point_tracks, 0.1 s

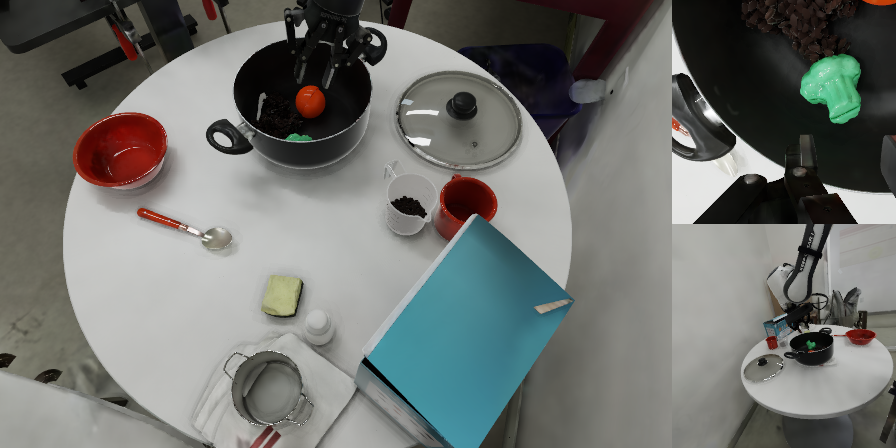R -35 -233 684, -30 66 69, 94 8 34, 40. Camera 674, 0 -46 -89
0: (336.7, 0.9, 0.601)
1: (295.4, 73.9, 0.674)
2: (331.4, 81.2, 0.694)

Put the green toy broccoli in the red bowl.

0: (333.5, 4.3, 0.604)
1: (283.6, 74.5, 0.673)
2: (339.3, 85.3, 0.703)
